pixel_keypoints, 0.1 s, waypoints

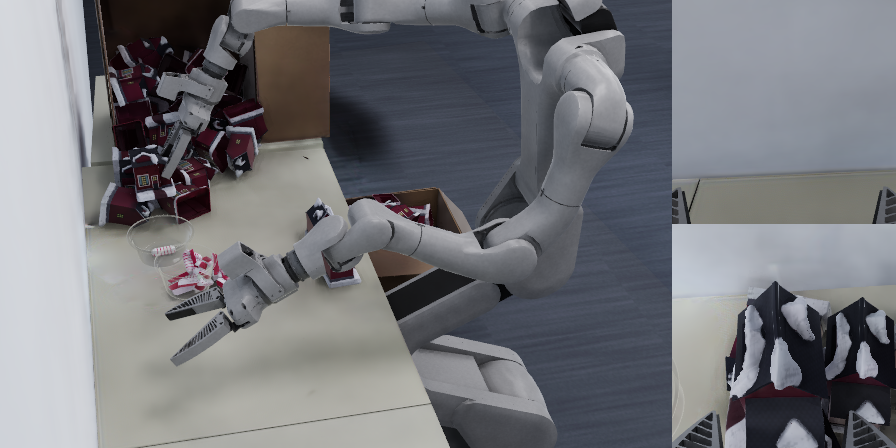R -391 -134 2387, -47 85 24, -26 -40 88, 79. L -287 200 1850, -86 50 10, -20 -52 83, 119. Base. Camera 1333, 0 -83 -56

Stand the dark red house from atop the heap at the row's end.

R352343499331417508328405490 L397618500337633500343704500 B500500500
